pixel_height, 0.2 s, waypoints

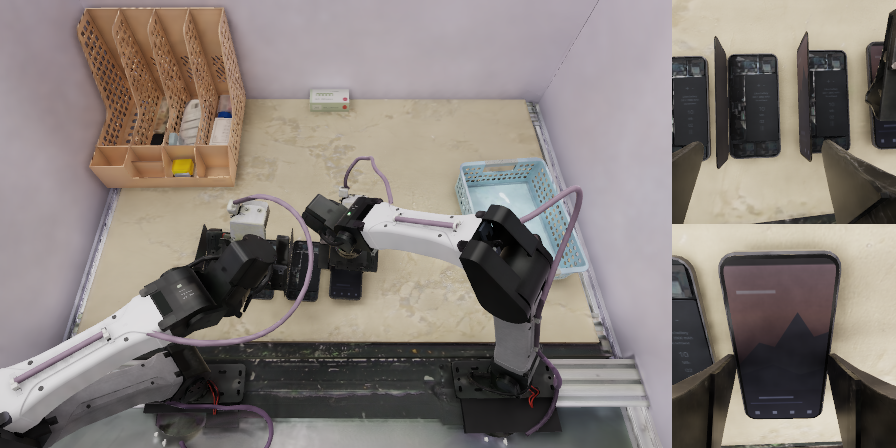R 29 826 350, 2 95 32, 100 1 -8, 70. L -147 710 310, 8 63 77, 99 0 -10, 88. Camera 859, 0 88 48, 100 -1 0

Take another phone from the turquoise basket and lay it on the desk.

R351272012497502495459 L257261148500500500501
